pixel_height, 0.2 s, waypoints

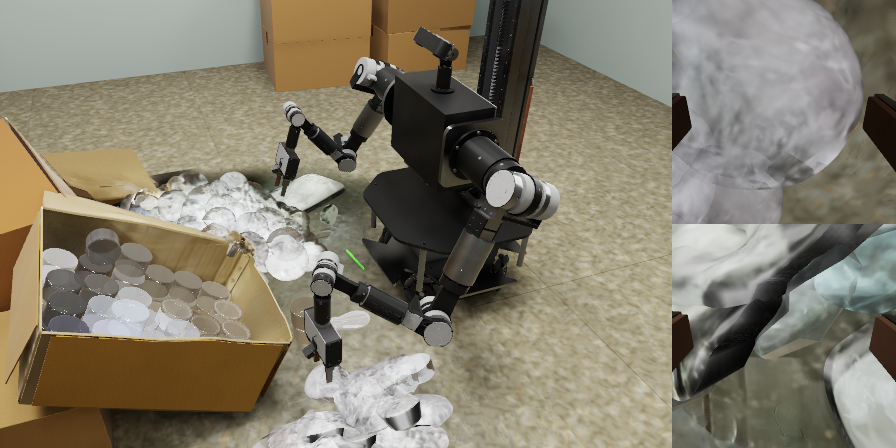R -218 1192 1990, -26 96 -9, -33 0 94, 74. L -36 1229 1104, -1 100 0, -43 0 90, 74. Camera 1391, 0 56 83, 100 0 0

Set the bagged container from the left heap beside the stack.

L323371149500500500494
